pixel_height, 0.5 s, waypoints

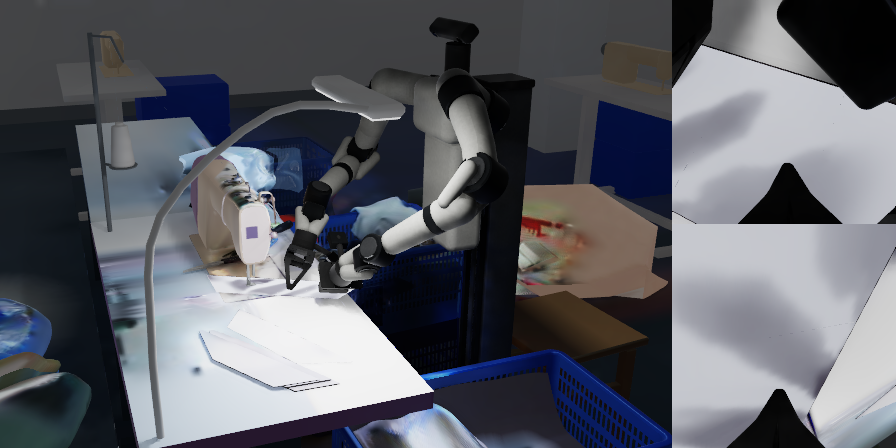R -110 804 1770, -29 83 -48, 11 -47 -88, 0. L -14 804 1753, -29 67 68, 95 13 27, 0. Camera 819, 0 34 94, 100 0 0

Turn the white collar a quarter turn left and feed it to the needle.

R288285012505494507500 L330288010505494491500
